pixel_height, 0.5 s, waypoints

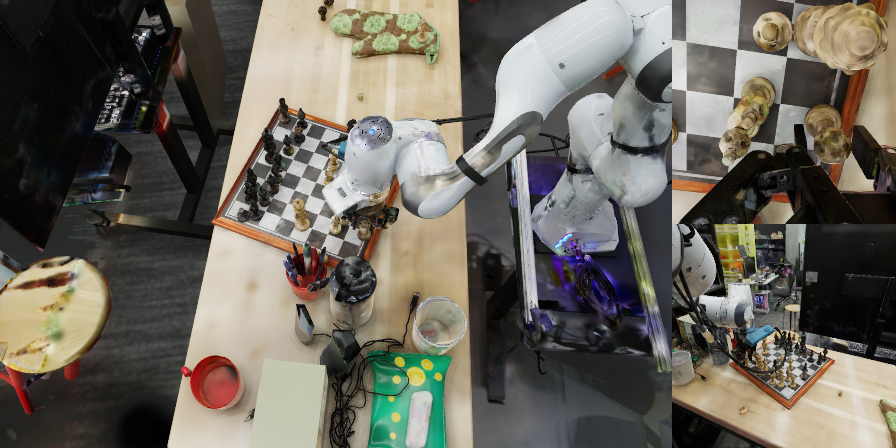R 55 1038 526, 0 100 0, 97 0 -25, 39. Camera 1101, -1 89 46, 100 1 0

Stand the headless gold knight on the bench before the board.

R365226065500500501461
